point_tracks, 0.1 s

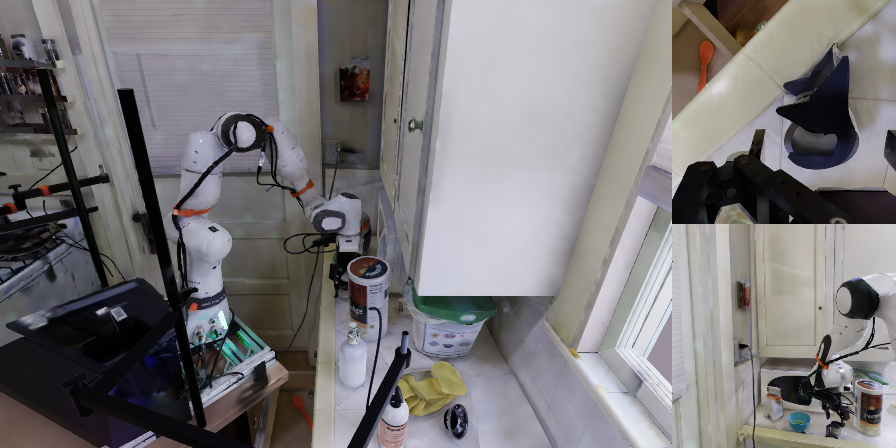R 34 223 1391, -3 93 36, 69 -24 68, 87. Camera 892, 0 -89 -46
0: (346.7, 255.0, 1.347)
1: (335.3, 289.5, 1.354)
2: (354.7, 279.2, 1.427)

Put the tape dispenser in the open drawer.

0: (345.7, 258.8, 1.353)
1: (335.0, 293.2, 1.361)
2: (354.3, 282.4, 1.434)
